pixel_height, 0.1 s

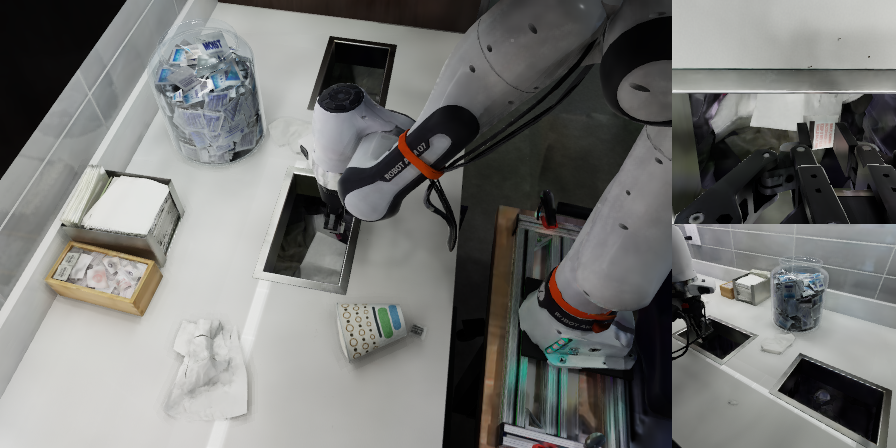R 1 882 579, -2 100 0, -19 0 -98, 24. Camera 905, 0 84 55, 100 0 0

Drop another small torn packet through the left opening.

R325223031500496498489
